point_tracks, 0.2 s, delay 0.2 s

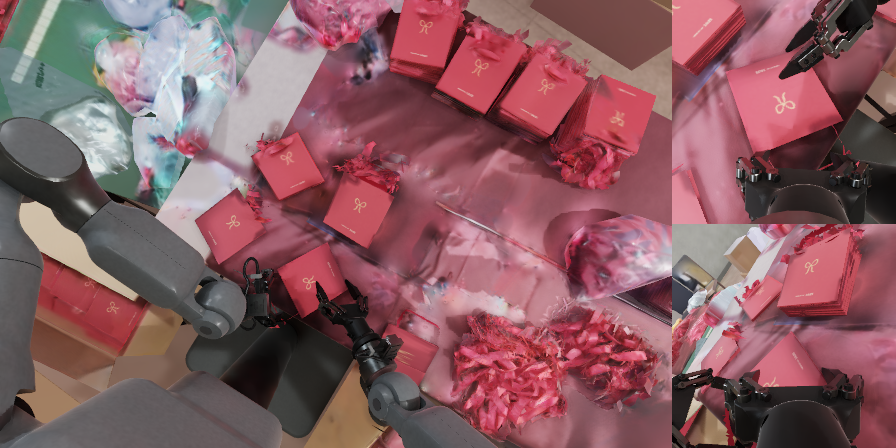R -10 146 907, -42 -65 64, 81 4 58, 89. L -141 180 927, 28 8 96, 7 99 -10, 89. Camera 951, 0 -9 -100
0: (354.1, 321.7, 0.831)
1: (313.6, 283.6, 0.875)
2: (349.5, 281.3, 0.939)
10: (257.8, 300.4, 0.812)
11: (281.8, 316.6, 0.921)
12: (279.5, 273.1, 0.933)

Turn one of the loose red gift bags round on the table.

0: (353.7, 333.1, 0.829)
1: (313.2, 294.4, 0.874)
2: (349.1, 291.5, 0.938)
10: (255.0, 282.2, 0.820)
11: (276.7, 303.5, 0.926)
12: (284.3, 260.9, 0.937)
